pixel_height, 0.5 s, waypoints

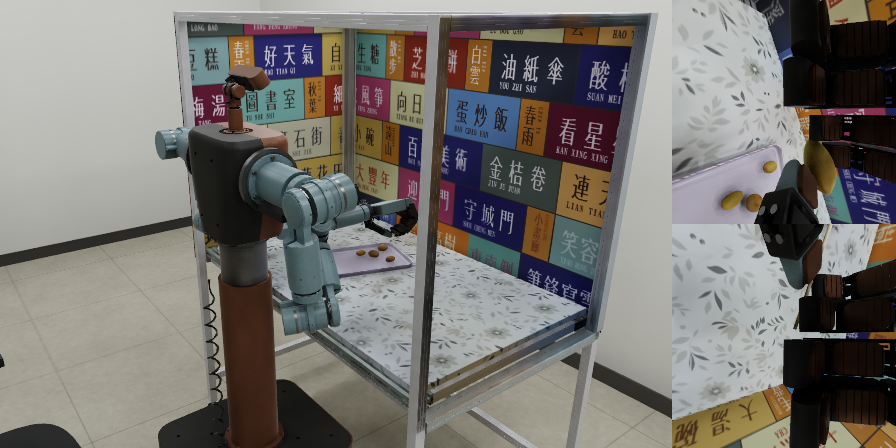R 178 621 1591, 21 97 -10, -97 19 -15, 0, tips -70 -83 97, -68 -97 102, -39 -86 79, -14 -82 62, 5 -92 53. L 55 678 2054, 47 87 18, 70 -49 52, 13, tips -70 84 97, -73 117 109, -43 108 98, -12 83 62, 8 92 53. Camera 851, 0 34 94, 100 0 0

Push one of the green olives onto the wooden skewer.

R394233228500500500500t500500500i500500500r500500499l500500500 L351205173500500500498t500500500i500499500m500500500r500500499l500500500
